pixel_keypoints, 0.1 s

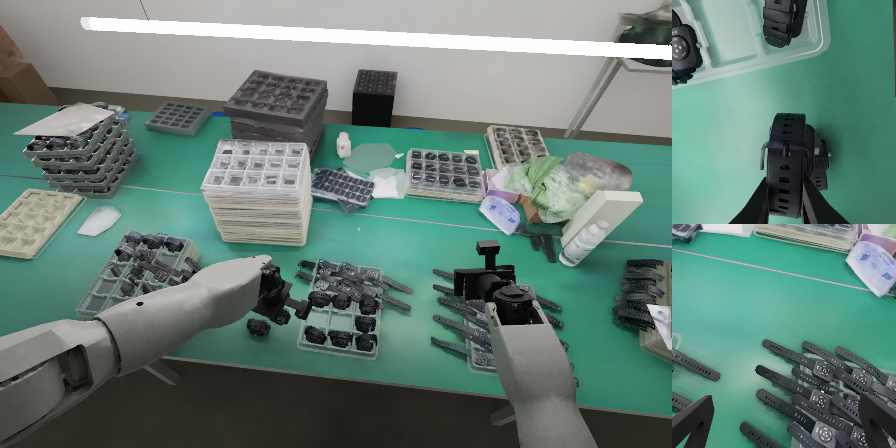R 351 121 837, 7 -20 98, 99 -8 -9, 90. L -161 236 913, 2 58 81, -38 76 -53, 19. Base. Camera 994, 0 -63 -78

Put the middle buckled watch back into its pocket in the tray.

R657600500617573500658569500 L455598502459630507463617500 B500500500
